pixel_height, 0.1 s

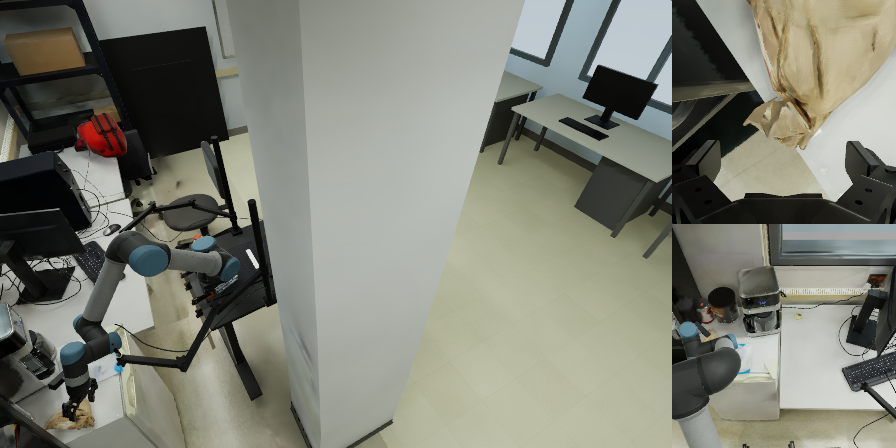R -980 1502 587, -12 93 -34, 14 36 92, 85. Camera 1740, 0 67 74, 100 0 0

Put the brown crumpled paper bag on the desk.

R083410237500501499501
